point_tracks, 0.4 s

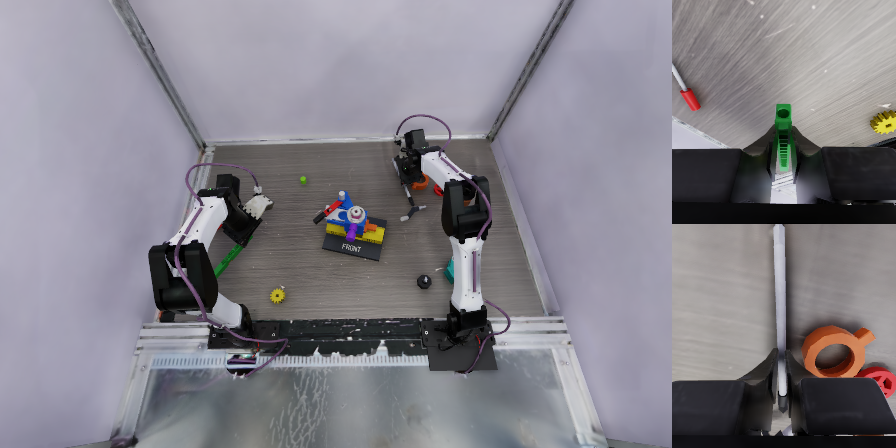R 247 -153 1145, -8 1 100, 97 -23 9, 9. L -288 53 982, 12 34 93, 78 55 -30, 16. Camera 956, -3 -49 -87
0: (415.2, 176.3, 1.025)
1: (400.3, 182.6, 1.144)
2: (408.0, 180.8, 1.146)
10: (226.3, 228.2, 0.871)
11: (247.4, 244.3, 0.977)
12: (239.4, 237.7, 0.988)

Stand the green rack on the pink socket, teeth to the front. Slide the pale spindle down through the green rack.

0: (414.7, 172.6, 1.005)
1: (400.8, 179.4, 1.124)
2: (406.1, 178.2, 1.125)
10: (229.4, 233.3, 0.787)
11: (263.7, 232.4, 0.891)
12: (258.9, 228.5, 0.898)
